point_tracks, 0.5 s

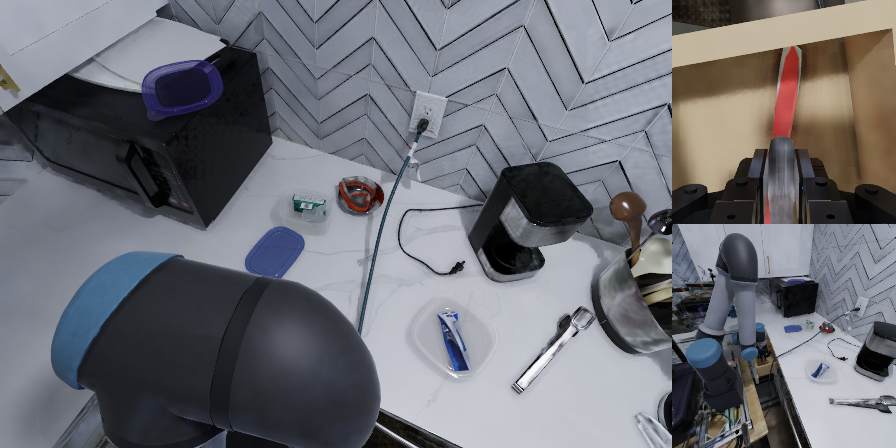R -123 431 833, 0 59 81, -57 66 -49, 14. Camera 827, 0 -59 -81
0: (275.6, 401.9, 0.737)
1: (287.0, 405.6, 0.842)
2: (277.6, 419.2, 0.825)

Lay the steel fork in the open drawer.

0: (280.5, 398.6, 0.768)
1: (289.1, 405.3, 0.870)
2: (283.8, 413.0, 0.860)
